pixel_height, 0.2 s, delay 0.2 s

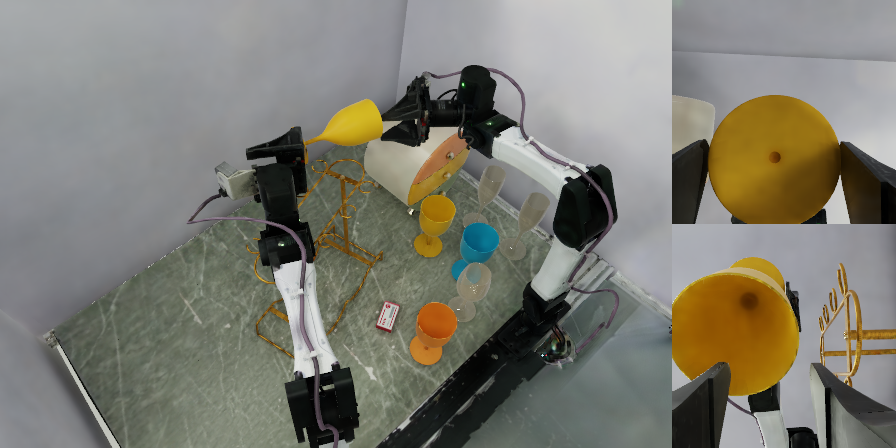R 103 753 764, -100 2 0, 2 100 -7, 45. L -83 723 672, -14 10 99, -1 -100 10, 75. Camera 1153, 0 82 57, 100 0 0

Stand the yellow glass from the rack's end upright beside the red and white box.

R387119417505501503501 L291142458508500501484
